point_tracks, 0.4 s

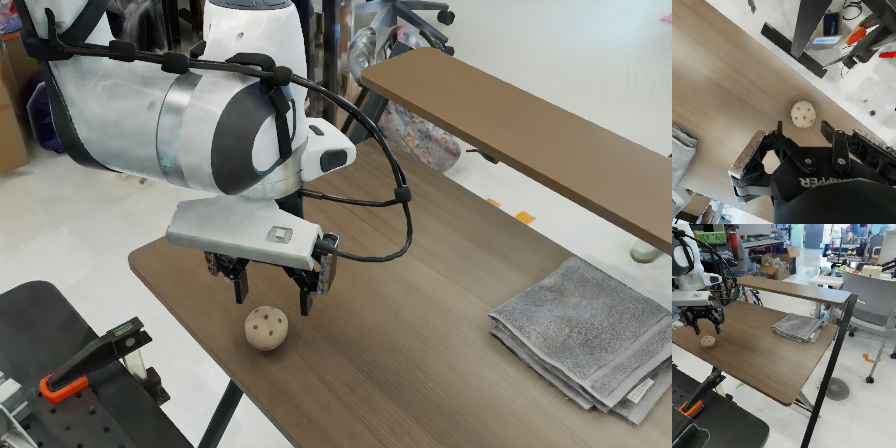R -69 86 812, 0 79 61, -97 -15 20, 70. Camera 629, 0 -78 -63
0: (267.3, 215.2, 0.738)
1: (313.1, 308.8, 0.803)
2: (235.4, 294.7, 0.821)

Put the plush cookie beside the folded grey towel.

0: (256.9, 217.6, 0.729)
1: (313.9, 303.6, 0.804)
2: (215.0, 302.6, 0.806)
